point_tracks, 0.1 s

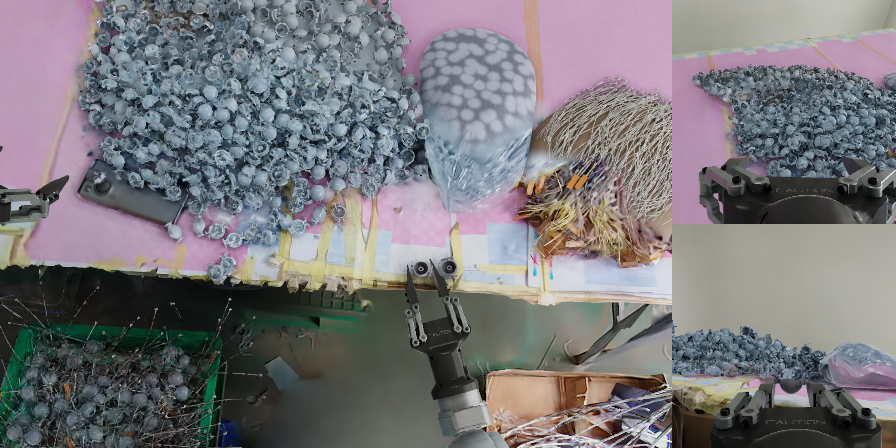R 127 68 1199, -25 -95 19, 97 -25 5, 35. L -383 -78 1018, 36 -46 82, 91 38 -18, 101. Camera 1156, 0 -36 -93
0: (442.8, 347.5, 1.177)
1: (402.9, 273.8, 1.198)
2: (438.2, 264.6, 1.200)
10: (-34.3, 203.4, 0.921)
11: (75.2, 180.2, 1.007)
12: (-4.4, 145.0, 1.029)

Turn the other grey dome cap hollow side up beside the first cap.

0: (442.9, 347.1, 1.179)
1: (398.6, 274.8, 1.200)
2: (442.4, 263.2, 1.203)
